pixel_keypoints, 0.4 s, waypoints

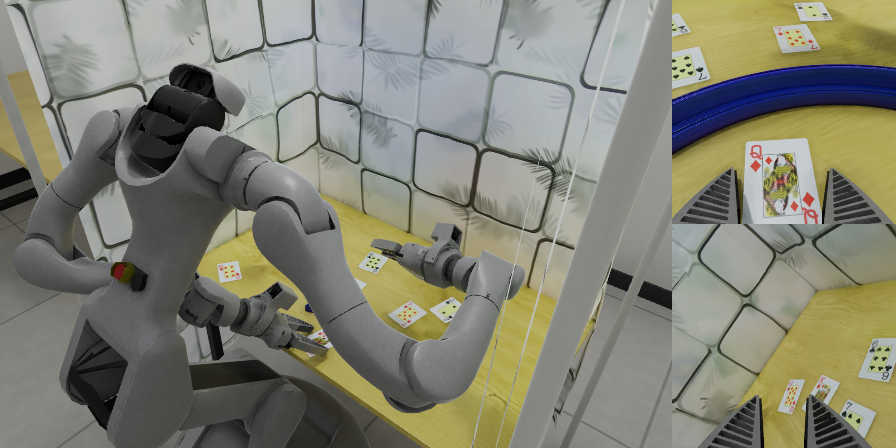R 111 59 1238, -56 -15 82, 67 50 55, 35. L -51 280 1233, 64 38 66, 47 49 -74, 71. Camera 945, 0 -83 -56

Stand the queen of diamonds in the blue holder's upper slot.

R578551500539529502551543498 L443655502485689506472658497
